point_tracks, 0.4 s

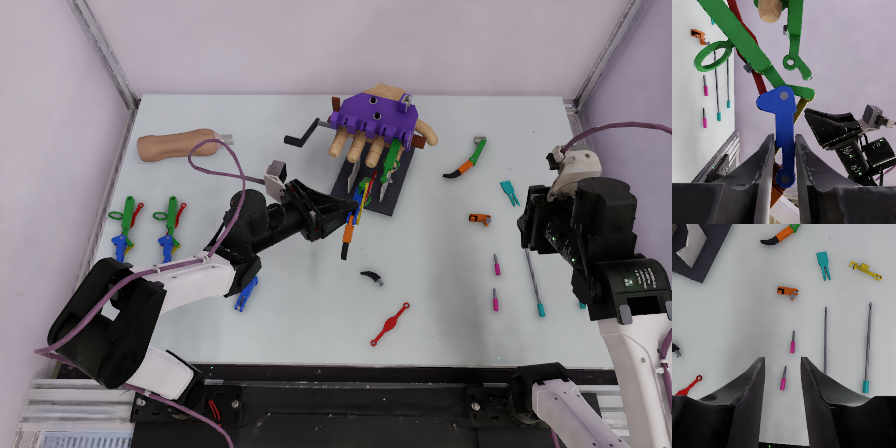R 318 -6 799, -5 -44 90, 100 -7 2, 27. L 22 -30 883, 83 -45 33, 2 -57 -82, 14. Camera 958, -1 -51 -86
0: (567.9, 257.6, 0.692)
1: (518.4, 221.4, 0.799)
2: (547.4, 219.4, 0.800)
10: (290.3, 237.7, 0.843)
11: (348.7, 201.2, 0.869)
12: (348.0, 212.8, 0.897)

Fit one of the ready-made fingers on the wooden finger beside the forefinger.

0: (567.9, 257.8, 0.692)
1: (518.2, 221.6, 0.799)
2: (547.7, 219.5, 0.800)
10: (289.3, 235.3, 0.846)
11: (346.8, 200.3, 0.877)
12: (346.4, 206.9, 0.894)
